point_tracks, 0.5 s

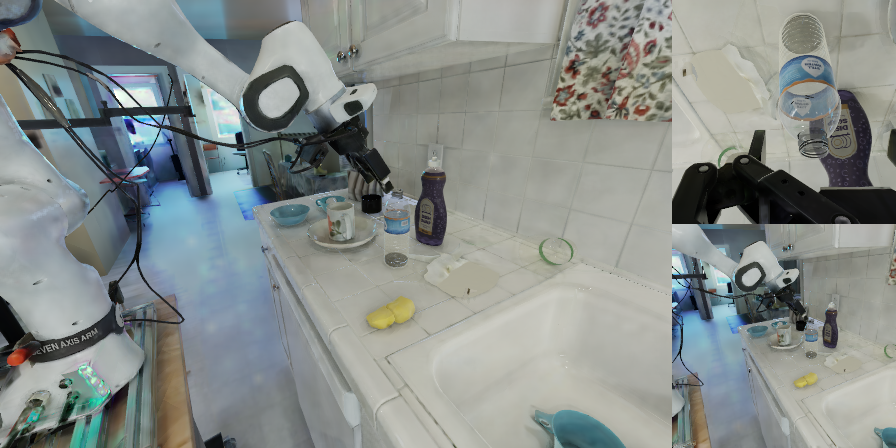R 99 -84 617, 56 68 47, -31 -35 88, 88. Camera 376, -7 -92 -38
0: (351.5, 142.5, 0.561)
1: (392.2, 192.5, 0.569)
2: (370.2, 181.4, 0.664)

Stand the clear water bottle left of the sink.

0: (351.7, 145.5, 0.557)
1: (392.9, 195.5, 0.566)
2: (370.6, 183.8, 0.661)
